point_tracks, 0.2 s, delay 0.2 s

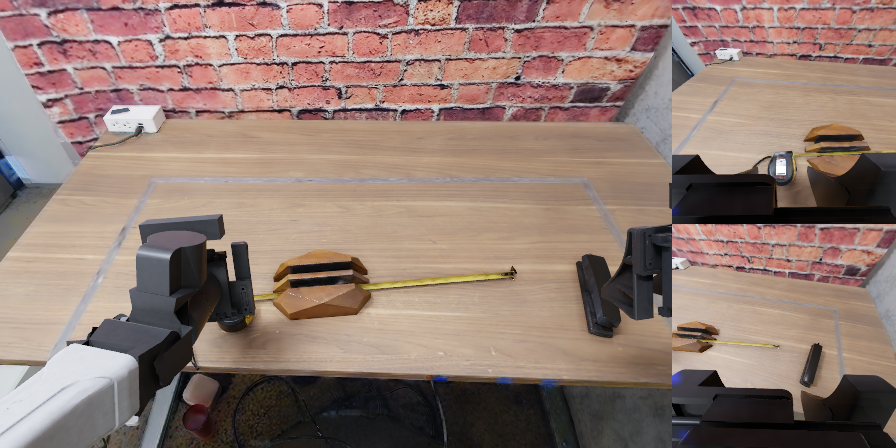R 371 85 500, -10 -11 99, 99 -12 9, 59. L -176 104 610, -4 -25 97, 100 -8 2, 74. Camera 624, -2 -69 -72
0: (737.1, 326.0, 0.381)
1: (603.1, 295.8, 0.497)
2: (661.4, 287.6, 0.503)
10: (197.6, 332.2, 0.494)
11: (251.5, 289.4, 0.611)
12: (189.9, 294.4, 0.609)

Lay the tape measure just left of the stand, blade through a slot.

0: (737.3, 326.0, 0.381)
1: (603.4, 295.8, 0.497)
2: (661.4, 287.6, 0.503)
10: (195.4, 330.4, 0.488)
11: (249.3, 285.2, 0.605)
12: (187.0, 291.5, 0.603)
